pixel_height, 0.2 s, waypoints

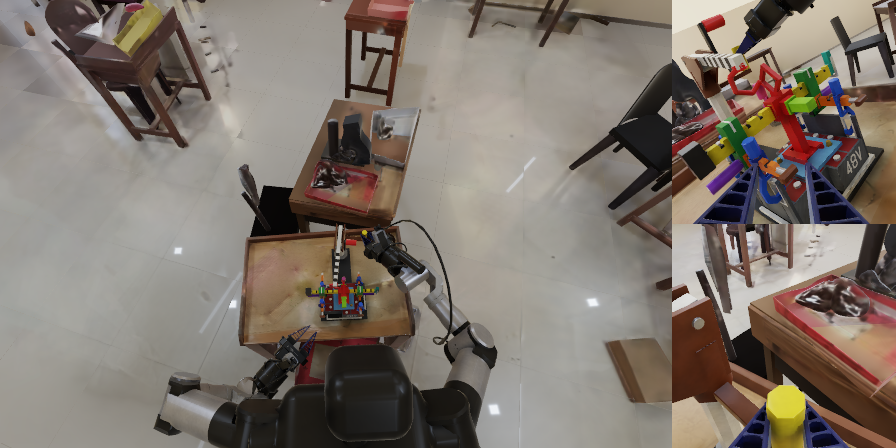R 91 1109 588, -57 30 76, 80 0 60, 20. L -109 1170 229, 68 -5 73, 69 38 -62, 32. Camera 1338, -2 87 50, 100 2 0

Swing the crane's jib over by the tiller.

R364233229500500500497 L312331169500500500501
